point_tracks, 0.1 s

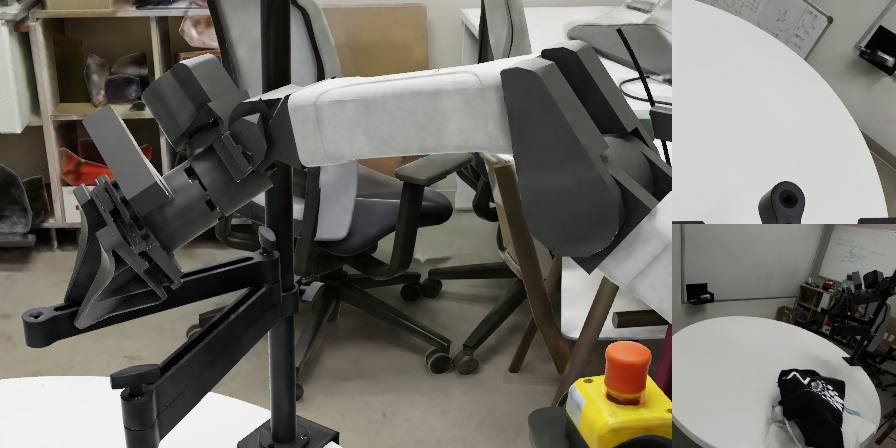R -216 72 840, -83 56 -6, -50 -69 53, 20. Camera 523, 0 -92 -39
0: (201.0, 230.0, 0.847)
1: (92.6, 325.1, 0.829)
2: (75.6, 291.0, 0.850)

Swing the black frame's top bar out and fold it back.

0: (205.4, 210.1, 0.883)
1: (93.7, 284.1, 0.881)
2: (87.9, 267.2, 0.892)
